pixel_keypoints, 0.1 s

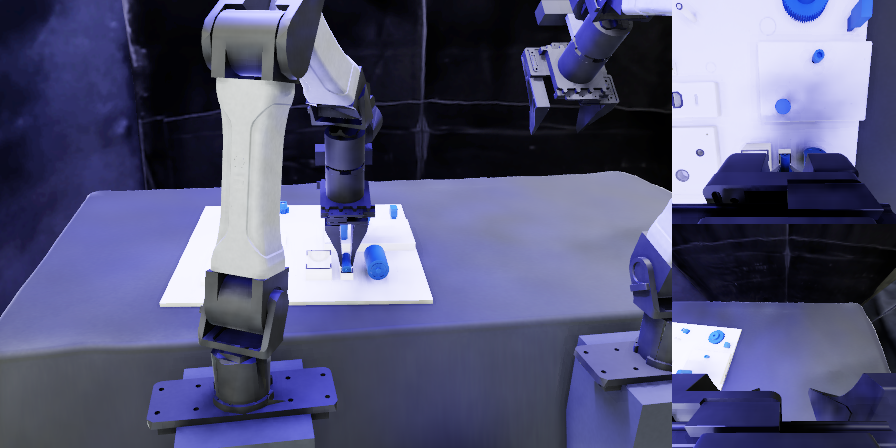R 346 -152 982, -10 40 91, 99 -5 13, 74. L 15 52 957, 1 82 58, 100 -2 1, 11. Camera 441, 0 -93 -38

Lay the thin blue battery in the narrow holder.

R756286500691356500748354500 L511450504526547507499547507
